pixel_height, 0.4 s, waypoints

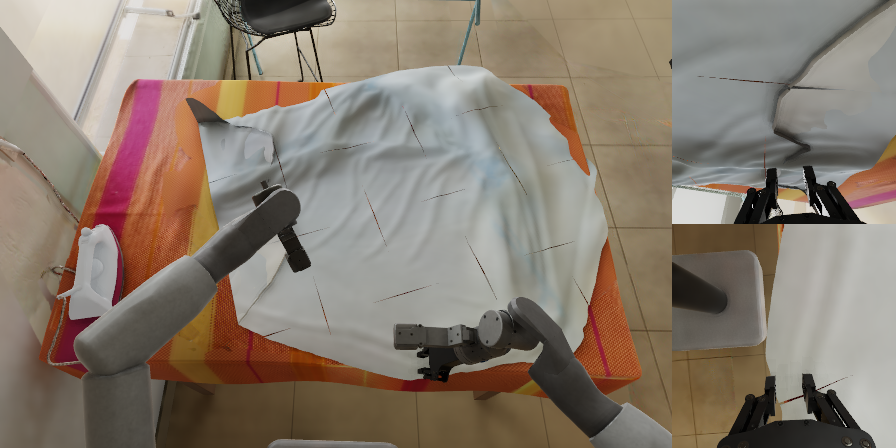R 150 955 190, -41 91 0, 5 2 100, 25. L -154 917 528, -11 87 49, -91 11 -40, 25. Camera 1013, -2 88 47, 100 3 0

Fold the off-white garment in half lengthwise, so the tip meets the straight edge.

R461365044502481508501 L286210075497519512499
